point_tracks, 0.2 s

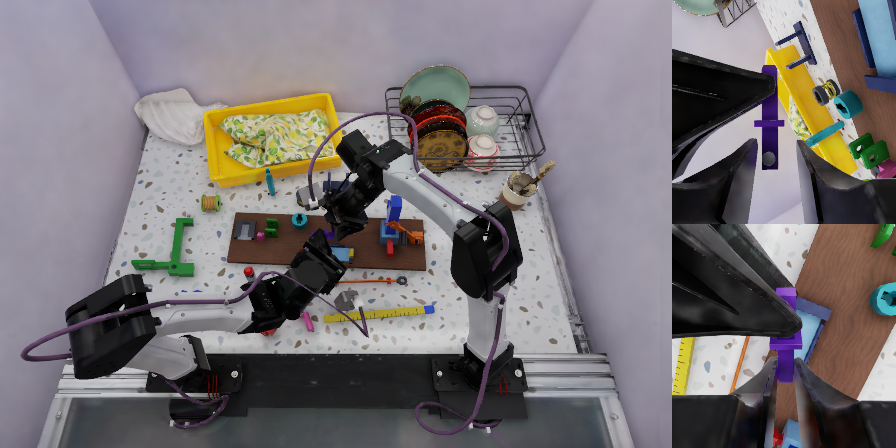R -2 22 940, -61 60 51, -33 -78 52, 12. L -39 35 920, 41 -51 75, -43 62 66, 32. Camera 966, 1 -49 -87
0: (370.1, 199.9, 0.878)
1: (337.5, 239.7, 0.931)
2: (332.7, 228.3, 0.948)
10: (291.2, 272.8, 0.830)
11: (313.6, 247.0, 0.937)
12: (323.2, 232.7, 0.903)

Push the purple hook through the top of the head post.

0: (370.2, 199.8, 0.878)
1: (336.6, 237.4, 0.935)
2: (333.7, 230.3, 0.945)
10: (291.8, 272.1, 0.828)
11: (314.6, 246.1, 0.935)
12: (324.0, 231.9, 0.901)
